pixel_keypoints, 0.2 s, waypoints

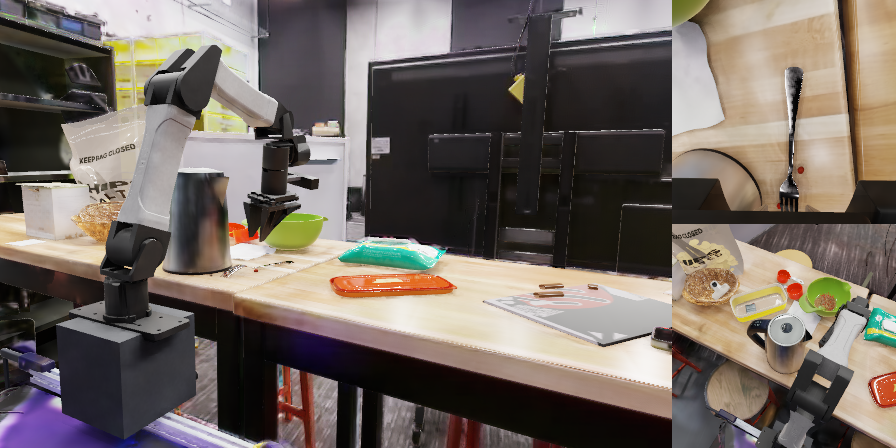R -175 22 1010, -10 95 30, 76 26 -59, 32. Camera 252, 2 -99 -14

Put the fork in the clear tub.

R424440499415513505431524500
